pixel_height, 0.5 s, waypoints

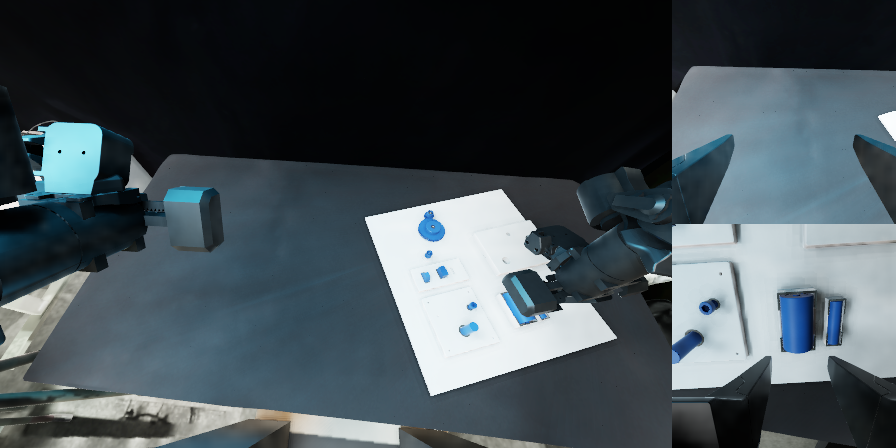R 353 444 131, 3 100 -5, 98 -2 18, 40. L -207 258 203, 6 64 77, 100 0 -7, 85. Camera 541, 0 84 55, 100 0 0

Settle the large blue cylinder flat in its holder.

R566323124558523506499 L173202282500500500500
